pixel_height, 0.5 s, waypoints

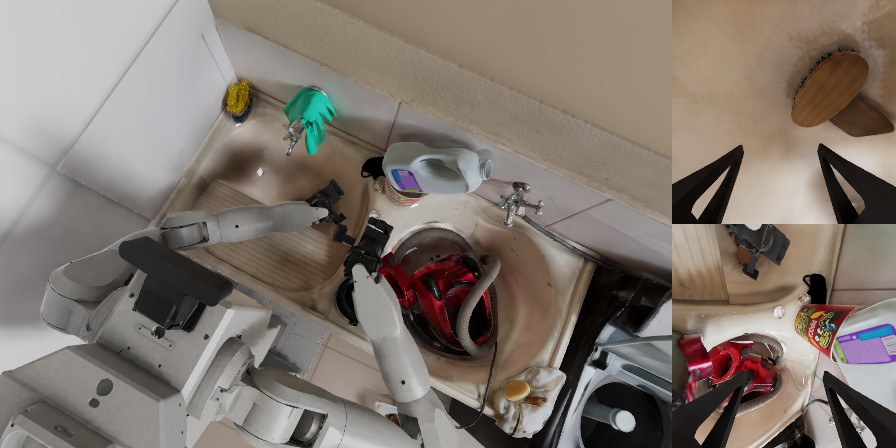R 116 1096 219, 26 82 50, 35 -57 74, 89. L -34 1420 447, 5 84 55, -78 37 -50, 89. Camera 1549, 0 97 23, 100 0 0

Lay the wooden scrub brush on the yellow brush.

L323202075493510529500
